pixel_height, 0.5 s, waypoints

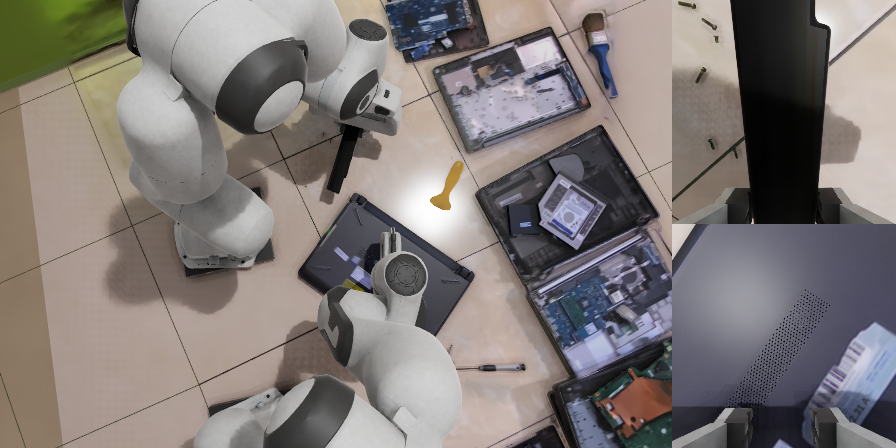R 112 1074 43, -1 100 1, -2 1 -100, 34. L 36 1049 382, -7 95 -31, 96 -2 -29, 35. Camera 1123, 0 99 16, 100 0 0

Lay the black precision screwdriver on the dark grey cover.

R404315062499455499503 L367157087502537501465
